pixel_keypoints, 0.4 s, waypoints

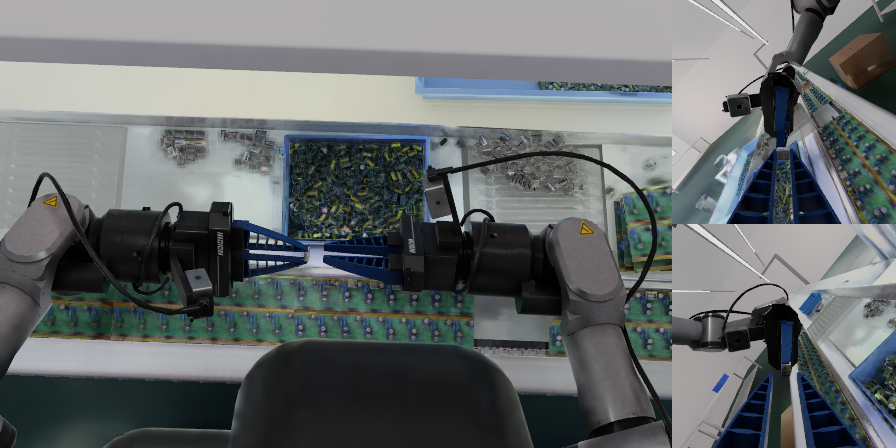R -2 37 996, -100 -5 0, 2 -48 88, 23. L -47 35 1000, 100 5 0, -5 88 48, 12. Camera 1125, 0 -19 -98

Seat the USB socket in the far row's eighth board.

R594553501494561503495535499 L364537500463557498462529501
